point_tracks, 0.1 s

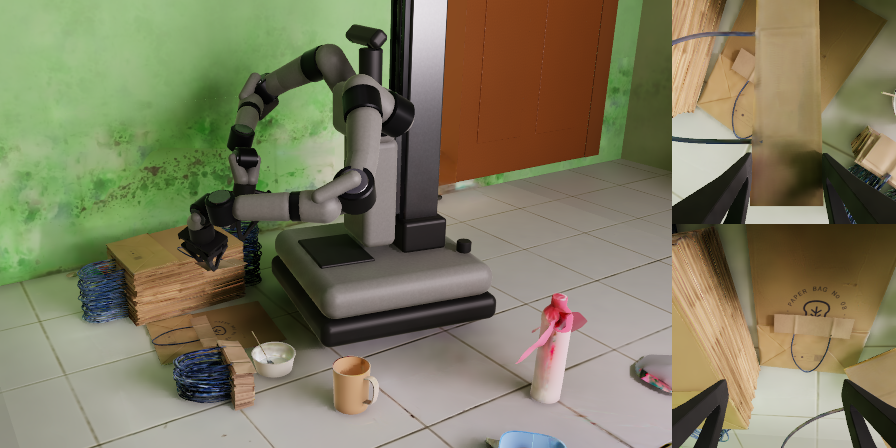R -257 16 1873, -20 92 35, 44 40 -80, 71. L -306 92 1709, 0 72 69, 81 41 -43, 43. Base. Camera 921, 0 -94 -34
0: (244.6, 187.4, 1.830)
1: (232.0, 223.2, 1.909)
2: (243.5, 237.5, 1.836)
10: (201.0, 226.3, 1.626)
11: (217.4, 268.3, 1.695)
12: (198.0, 256.9, 1.722)
base: (0.000, 0.000, 0.000)

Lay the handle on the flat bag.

0: (248.4, 188.9, 1.827)
1: (233.3, 224.8, 1.903)
2: (248.1, 239.2, 1.834)
10: (196.3, 215.2, 1.640)
11: (211.0, 258.3, 1.706)
12: (194.9, 247.3, 1.735)
base: (0.000, 0.000, -0.001)
